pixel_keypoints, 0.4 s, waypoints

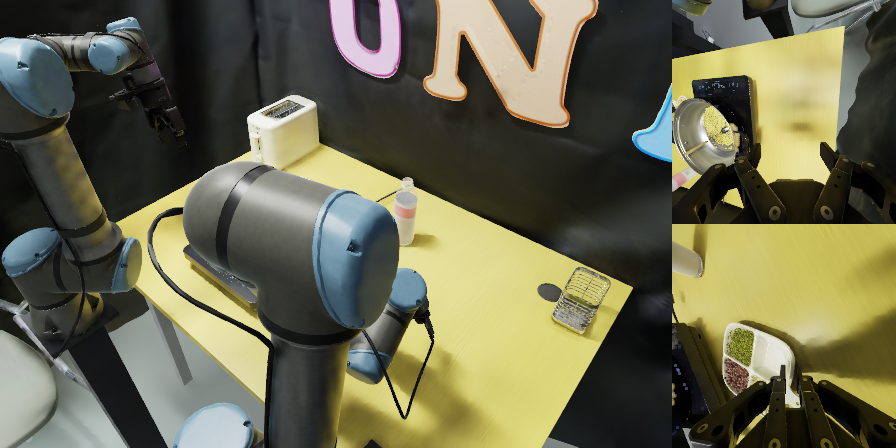R 68 235 1090, -13 42 90, 31 88 -36, 16. L -439 -216 1326, 22 84 49, -72 -21 67, 87. Camera 912, -2 -76 -65

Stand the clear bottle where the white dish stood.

R542636495528642497534670495 L322318500331379498349385502
